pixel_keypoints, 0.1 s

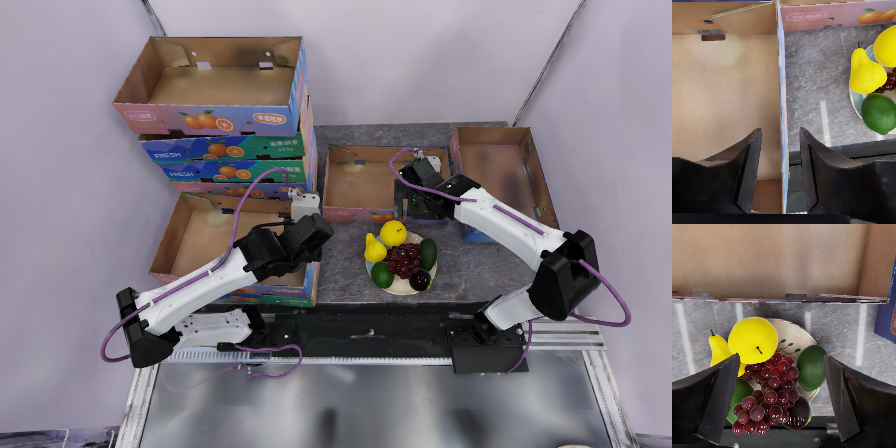R 217 -33 918, 4 -9 100, 100 2 -4, 85. L -69 48 832, 12 -28 95, 99 10 -10, 36. Camera 955, -5 -49 -87

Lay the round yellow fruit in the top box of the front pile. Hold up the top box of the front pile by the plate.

R579483506551487506589487505 L460554491481526492461523490
